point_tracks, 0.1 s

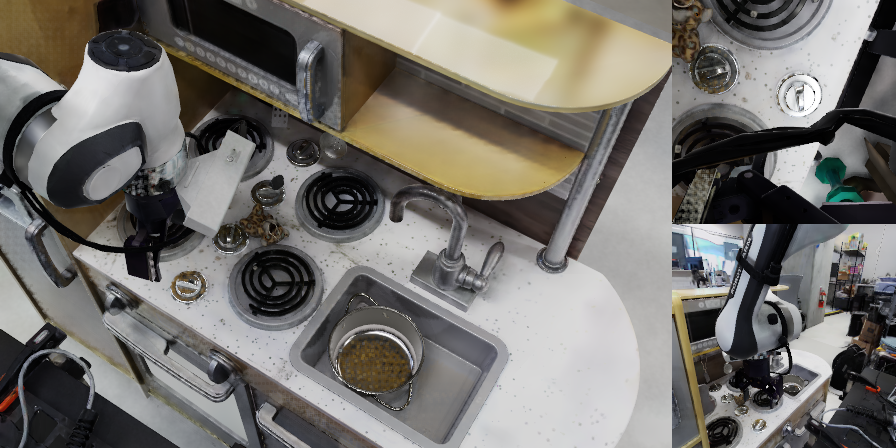R -218 35 1030, -5 59 81, -25 78 -58, 84. Camera 990, 0 -55 -84
0: (154.9, 193.5, 0.933)
1: (181.7, 219.8, 1.060)
2: (151.8, 284.0, 1.000)

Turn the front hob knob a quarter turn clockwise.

0: (162.8, 196.9, 0.944)
1: (188.1, 220.9, 1.071)
2: (165.2, 286.4, 1.012)
